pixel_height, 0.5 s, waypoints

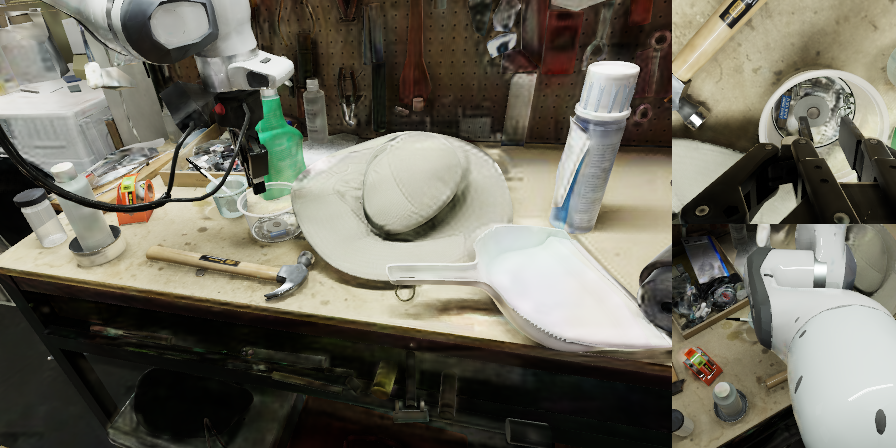R -163 330 628, 1 100 3, -45 -2 89, 27. Camera 437, -5 56 83, 100 8 0

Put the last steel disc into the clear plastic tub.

R190256045497413499501
